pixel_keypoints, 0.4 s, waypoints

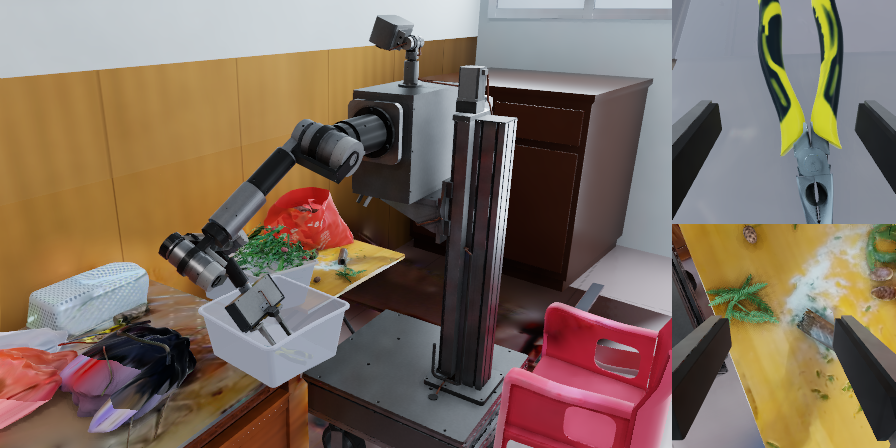R 100 -84 2194, -49 87 3, -48 -30 83, 41. L -151 311 1615, 56 82 10, -52 45 -73, 55. Camera 896, 0 -94 -34

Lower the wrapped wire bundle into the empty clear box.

R542425499532471497521463501 L396547499411611494428595491
